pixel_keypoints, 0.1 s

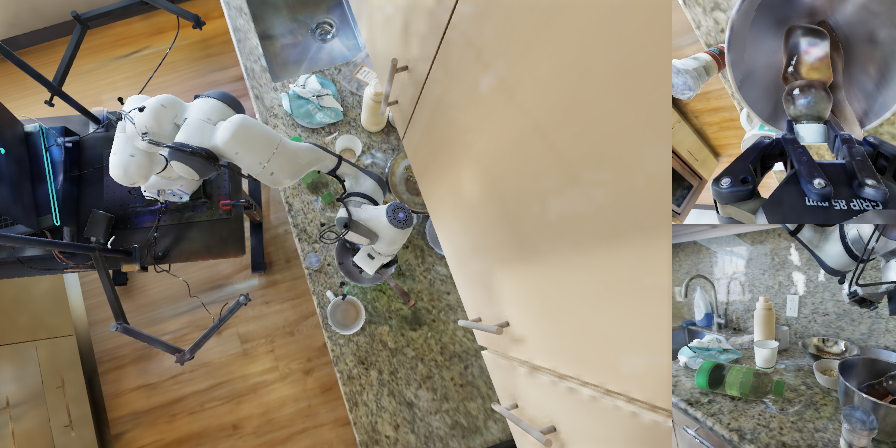R 96 137 1211, -15 45 88, 99 1 16, 39. Camera 1372, -1 -18 -98

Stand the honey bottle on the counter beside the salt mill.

R532513469521550464528551457
